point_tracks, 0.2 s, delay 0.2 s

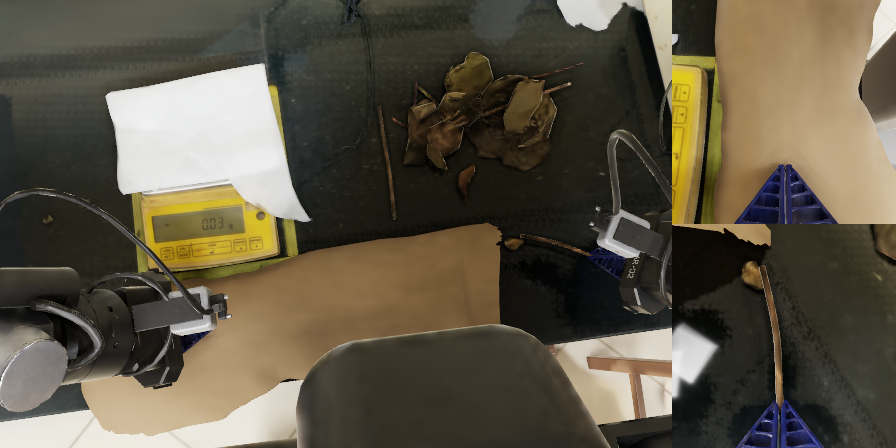R 326 40 976, -49 -3 87, 38 -91 18, 4. L -150 118 905, 56 5 83, 20 96 -19, 3. Camera 991, 0 -19 -98
0: (678.9, 262.6, 0.871)
1: (592.5, 264.9, 0.973)
2: (598.5, 247.2, 0.978)
10: (126.8, 332.7, 0.806)
11: (209.1, 335.4, 0.903)
12: (205.9, 315.7, 0.907)

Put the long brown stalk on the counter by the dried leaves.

0: (657.1, 223.9, 0.886)
1: (574.9, 228.5, 0.989)
2: (579.8, 214.2, 0.993)
10: (126.8, 332.7, 0.806)
11: (209.1, 335.1, 0.903)
12: (205.9, 316.1, 0.907)
